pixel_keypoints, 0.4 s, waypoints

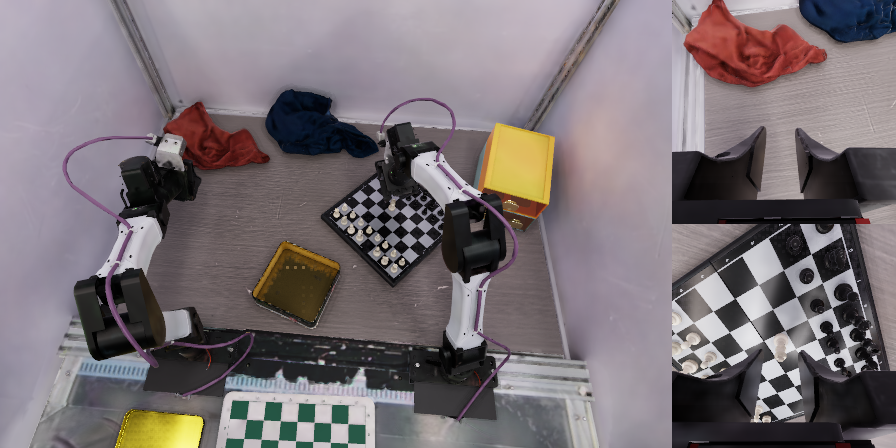R 156 -77 1104, -11 13 99, 97 -21 13, 40. L -359 -116 1009, 20 -57 80, 97 21 -10, 32. Camera 991, 1 -49 -87

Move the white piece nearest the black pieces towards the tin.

R568448514545467512568460512 L331469500365434500348428500
